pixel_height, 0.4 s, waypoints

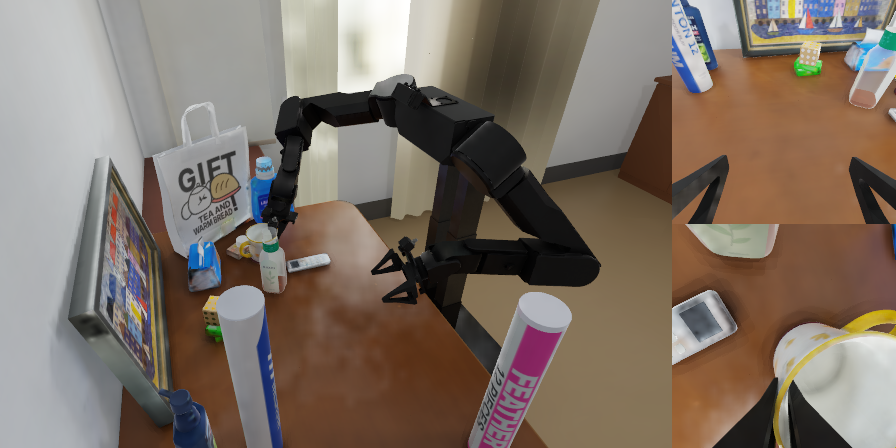R -187 755 1019, -20 96 -18, -97 -18 13, 7. L 110 678 731, -92 35 -17, -19 -2 98, 93. Base. Camera 826, 0 56 83, 100 0 0

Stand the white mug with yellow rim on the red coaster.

R276239071500500500538 L381284148500500500501 B500500500
